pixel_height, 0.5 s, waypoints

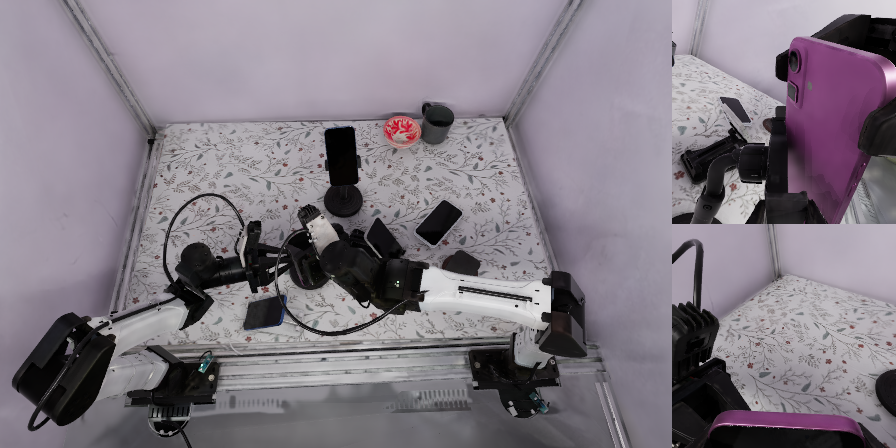R -62 705 332, -63 39 67, 75 9 65, 71. L -96 770 315, 97 2 23, 22 -41 -89, 24. Camera 971, 0 89 46, 100 -1 0

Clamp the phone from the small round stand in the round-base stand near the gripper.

R315232261503510492459 L280263190498500503476
